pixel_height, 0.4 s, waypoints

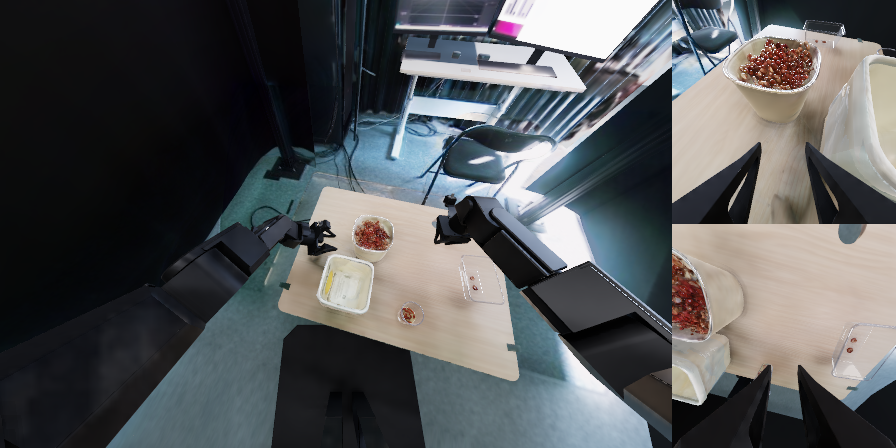R 319 574 276, -11 99 -3, 99 10 -4, 30. L -21 665 317, 82 57 8, 11 -1 -99, 50. Base. Camera 775, -1 86 51, 100 2 0

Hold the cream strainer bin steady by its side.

R429234209496505503502 L336242108500500500501 B500500501
